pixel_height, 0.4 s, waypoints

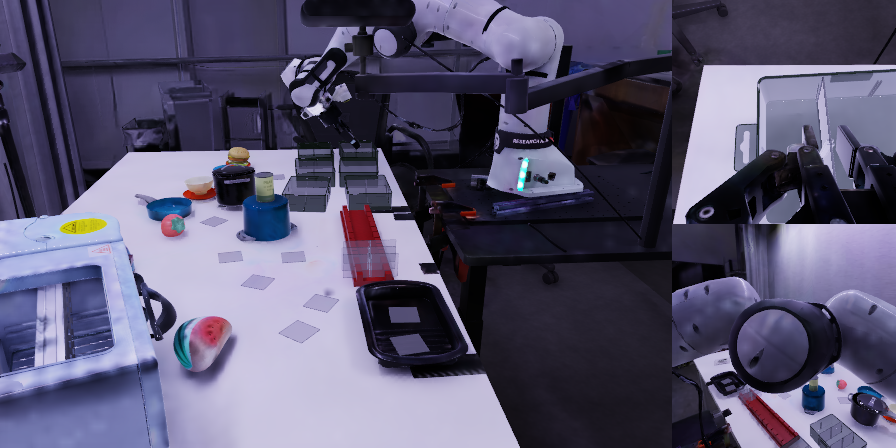R 67 484 1890, 65 75 9, 8 4 -100, 22. Camera 534, 0 38 92, 100 0 0

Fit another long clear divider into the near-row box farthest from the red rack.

R357136090498500498499
